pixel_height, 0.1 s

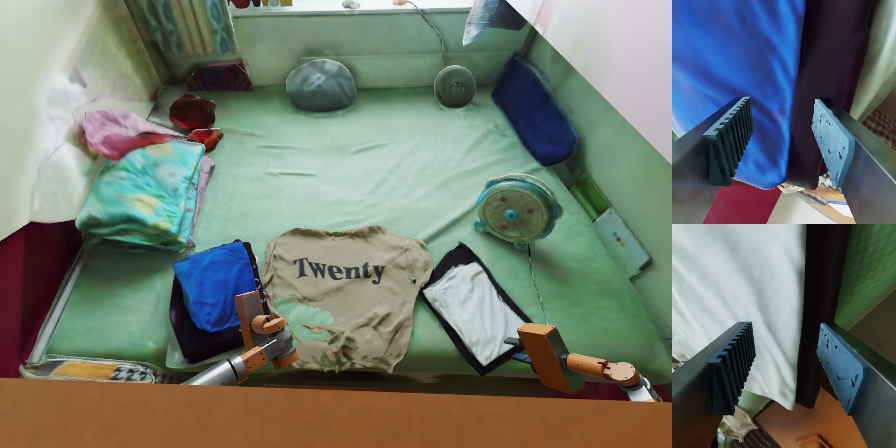R 512 962 276, -26 87 42, 41 50 -76, 41. L -280 910 338, -50 80 33, 25 50 -83, 39. Base. Camera 1010, 0 79 61, 100 1 0

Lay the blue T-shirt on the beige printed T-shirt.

R513349045500500500498 L241322097500500500498
